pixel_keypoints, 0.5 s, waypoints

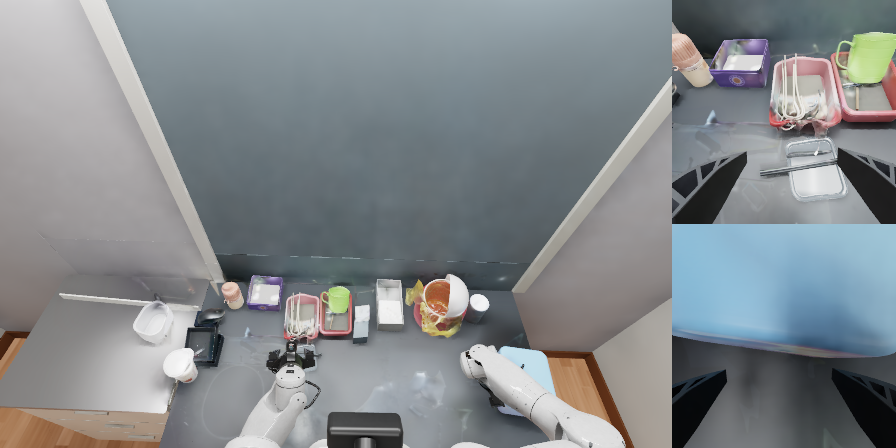R 523 547 1189, 44 59 68, 1 75 -66, 89. L -148 428 1188, -11 -6 99, 99 2 11, 89. Camera 1329, 1 -65 -76

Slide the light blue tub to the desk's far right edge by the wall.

R656781441647759456673805459 L456714500473689501438690500
